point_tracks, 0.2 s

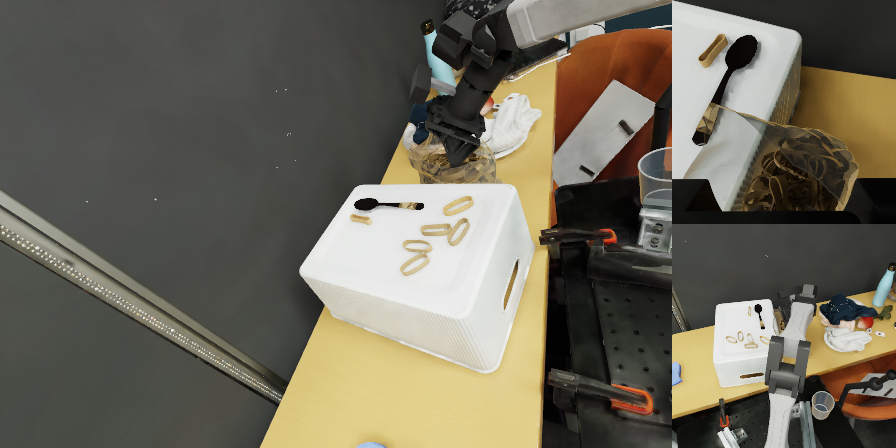R 238 -130 644, -26 60 76, 23 -72 65, 34. Camera 582, -48 -66 -58
0: (494.5, 104.7, 0.554)
1: (456.7, 166.5, 0.627)
2: (456.3, 150.2, 0.662)

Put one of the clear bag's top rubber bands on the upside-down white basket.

0: (492.7, 109.0, 0.557)
1: (455.8, 169.9, 0.631)
2: (455.6, 153.6, 0.666)
